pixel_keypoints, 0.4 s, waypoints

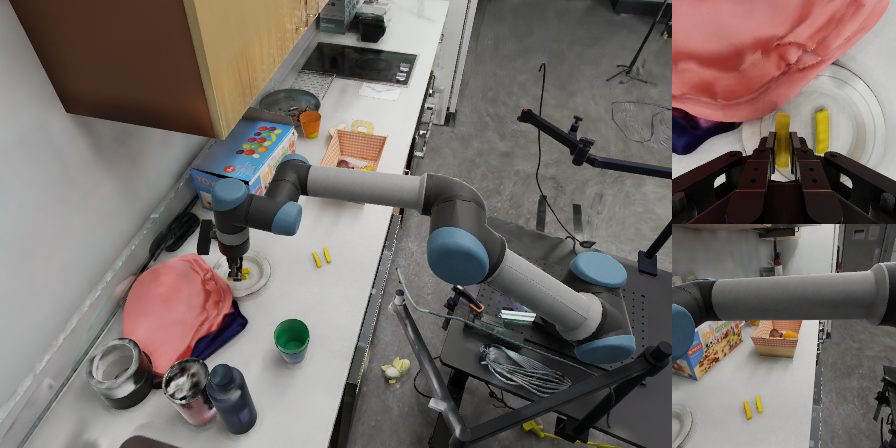R -257 128 1156, -10 68 73, -8 -73 68, 12. Camera 1188, 0 -68 -73

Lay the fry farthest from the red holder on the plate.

R400536512403584515404575508
